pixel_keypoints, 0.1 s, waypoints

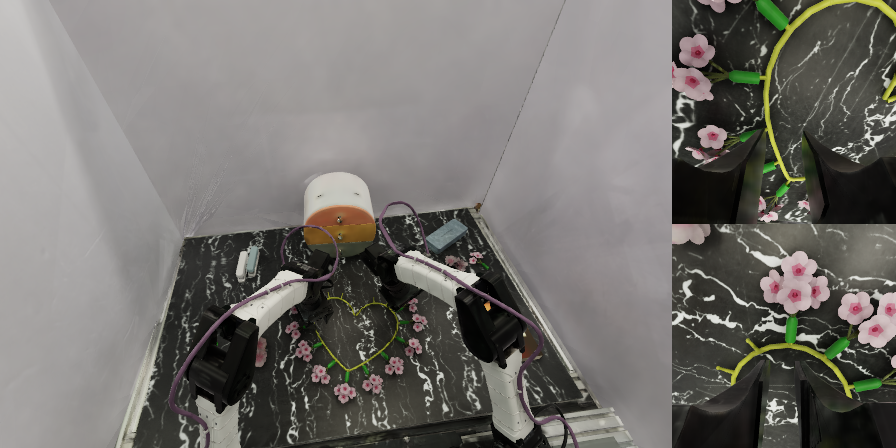R 176 231 938, 37 44 82, 51 64 -57, 22. L -48 270 894, 1 51 86, 87 -43 24, 29. Camera 892, -3 -70 -72

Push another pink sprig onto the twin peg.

R551599434551612443564623446 L452623457465634465448652457
